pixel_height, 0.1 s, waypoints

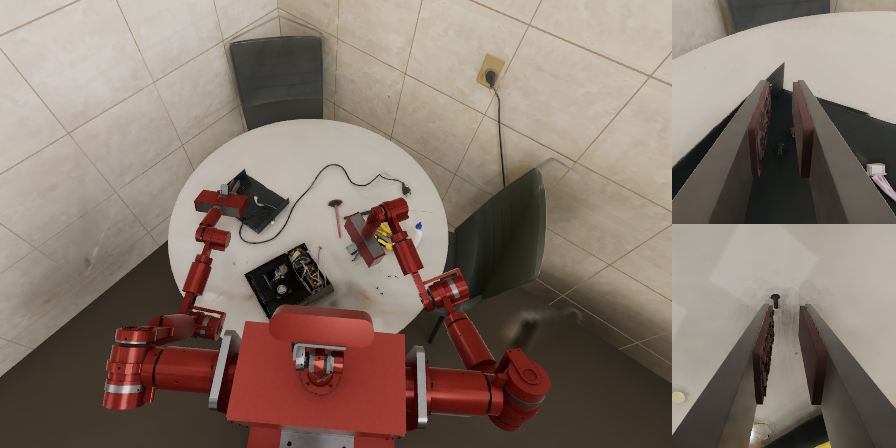R 98 1197 586, -13 99 7, -49 -13 86, 14. L -346 1159 856, 16 36 92, 99 0 -17, 12. Camera 1225, 2 86 51, 100 -3 0

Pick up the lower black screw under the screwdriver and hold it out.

R356256026500494491499 L236185061499500500498
